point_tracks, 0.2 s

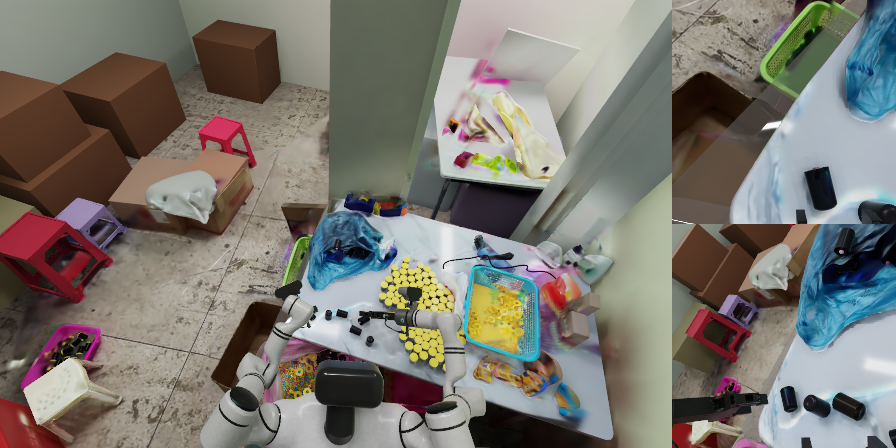R 118 332 1225, -73 10 68, 69 18 70, 50. L -111 352 1292, 3 32 95, 91 -39 10, 50. Camera 1328, 3 -63 -78
0: (395.3, 316.5, 1.144)
1: (361.9, 313.8, 1.201)
2: (373.6, 313.5, 1.250)
10: (303.8, 312.2, 1.178)
11: (315.9, 310.4, 1.295)
12: (299.3, 318.0, 1.288)

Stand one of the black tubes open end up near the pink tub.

0: (394.2, 313.8, 1.149)
1: (360.2, 312.7, 1.197)
2: (370.9, 313.2, 1.249)
10: (306.0, 309.2, 1.181)
11: (316.4, 309.1, 1.298)
12: (300.3, 317.7, 1.286)
